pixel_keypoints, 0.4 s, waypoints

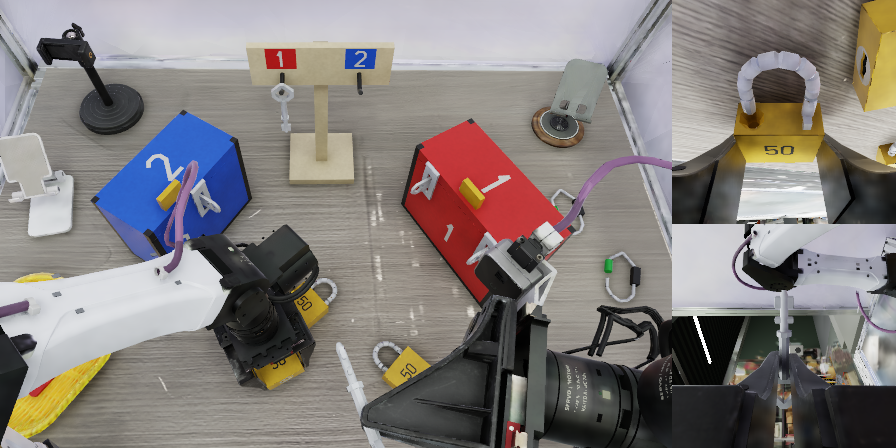R 32 122 329, -97 -20 10, -1 49 87, 7. L -76 197 686, 8 50 86, 88 -44 17, 54. Camera 720, 2 -48 -88

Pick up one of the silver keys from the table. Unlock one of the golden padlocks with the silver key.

R733843499551772508548779488 L422685502446722494425739501
